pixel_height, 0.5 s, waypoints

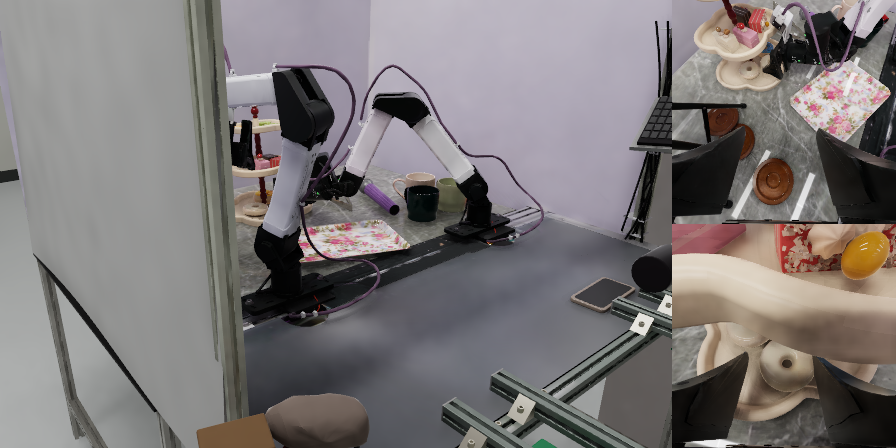R -157 536 1559, -74 21 64, 66 0 75, 80. L -228 336 1264, 37 34 86, 92 0 -40, 85. Camera 583, 0 36 93, 100 0 0

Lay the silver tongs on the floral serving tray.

R302197076500501498501 L235160247500500500501
